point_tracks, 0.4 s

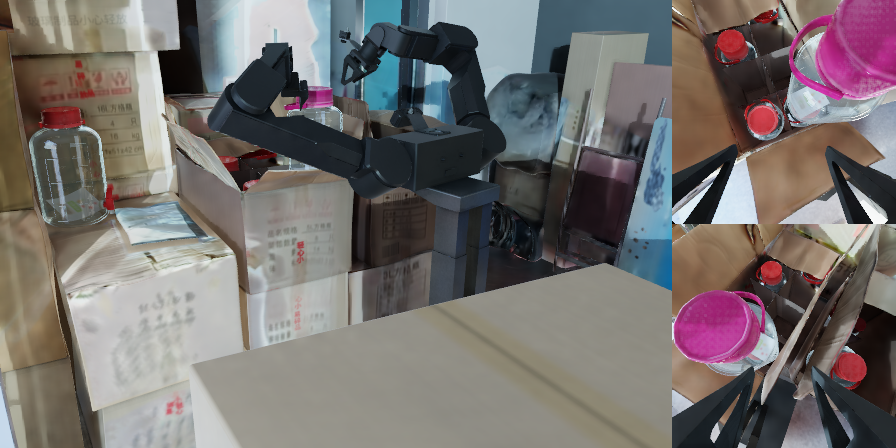R 41 -429 1758, -54 64 55, 46 -32 83, 64. L -149 -318 1605, -2 61 79, 100 -6 7, 100. Camera 1343, 0 -94 -34
0: (372.9, 47.3, 1.693)
1: (343.3, 81.4, 1.724)
2: (355.9, 78.2, 1.793)
10: (278.7, 71.1, 1.509)
11: (303.2, 106.0, 1.609)
12: (258.9, 107.9, 1.600)

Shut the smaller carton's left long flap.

0: (369.1, 41.6, 1.751)
1: (341.6, 74.6, 1.785)
2: (352.0, 72.5, 1.844)
10: (304.8, 62.5, 1.523)
11: (326.5, 99.7, 1.620)
12: (282.5, 100.7, 1.608)
